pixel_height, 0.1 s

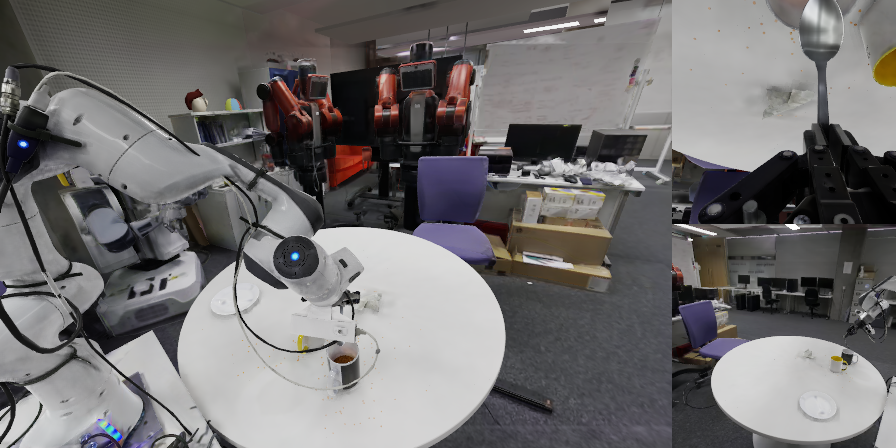R -25 471 554, 16 79 60, -97 1 25, 10. Camera 696, -3 41 91, 100 8 0

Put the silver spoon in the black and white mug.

R343303222502497500490
